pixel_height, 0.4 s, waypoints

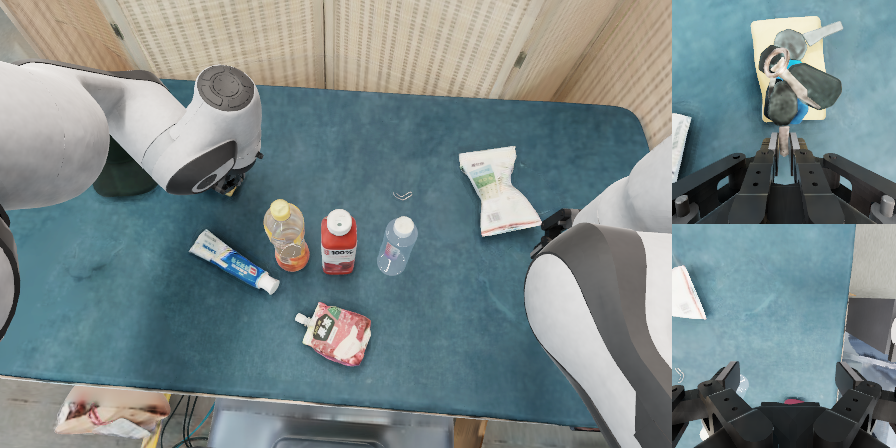R 268 534 155, 0 100 0, -6 0 -100, 85. L -192 730 441, -17 97 19, 45 -9 89, 9. Camera 813, 0 91 42, 100 0 0

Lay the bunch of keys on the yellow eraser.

R545289279500500500501 L236176057501498504491
